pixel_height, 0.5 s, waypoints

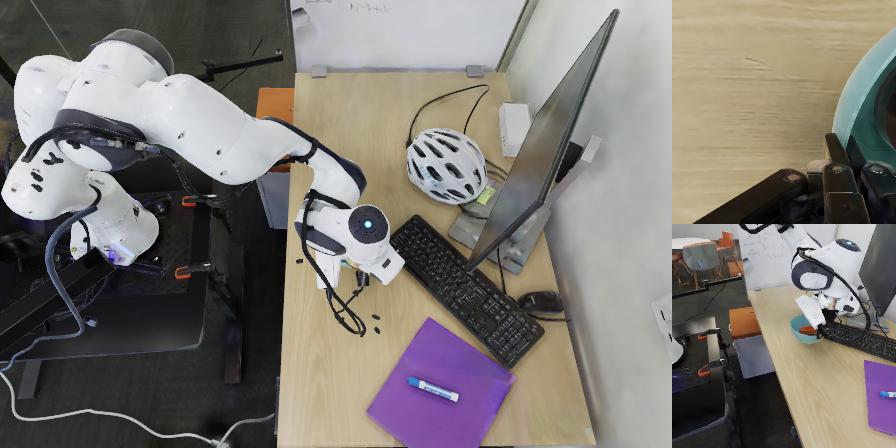R 63 999 391, 0 99 16, -7 -16 98, 4. Camera 1104, 0 89 45, 100 0 0

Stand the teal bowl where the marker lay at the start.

R362208109502499502497
